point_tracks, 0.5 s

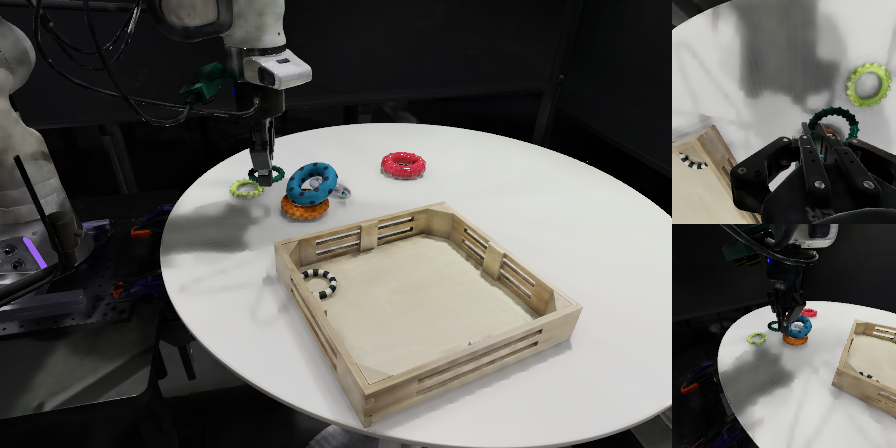R -121 -79 775, -3 84 54, -4 -54 84, 12. Camera 434, 1 -84 -54
0: (260.6, 108.2, 0.710)
1: (264.0, 181.8, 0.761)
2: (265.8, 173.1, 0.788)

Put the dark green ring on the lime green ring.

0: (236.9, 108.3, 0.773)
1: (242.8, 174.6, 0.830)
2: (244.3, 169.7, 0.847)
